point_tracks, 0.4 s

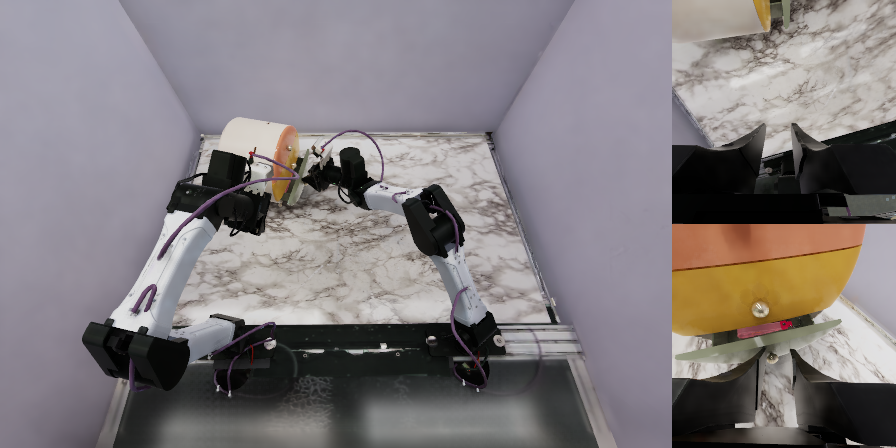R -90 -162 962, -86 -32 39, 48 -77 42, 35. L -203 -2 742, 16 1 99, 95 28 -15, 38. Camera 852, 0 -49 -87
0: (340.3, 184.1, 0.915)
1: (303.7, 180.0, 0.951)
2: (312.5, 168.2, 0.973)
10: (230.2, 222.6, 0.624)
11: (265.3, 226.7, 0.738)
12: (244.1, 220.1, 0.747)

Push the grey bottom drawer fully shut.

0: (333.4, 187.0, 0.926)
1: (298.0, 184.1, 0.966)
2: (306.7, 172.7, 0.990)
10: (229.6, 223.1, 0.622)
11: (264.9, 227.1, 0.736)
12: (243.9, 220.5, 0.745)
